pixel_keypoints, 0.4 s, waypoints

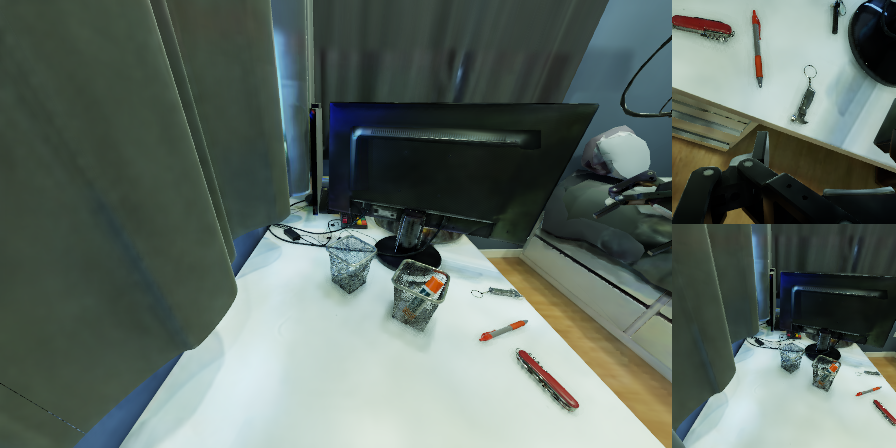R 537 18 399, -63 63 46, -23 -72 66, 88. Camera 402, 3 -88 -47

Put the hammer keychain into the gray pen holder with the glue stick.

R820514635758579613722532635
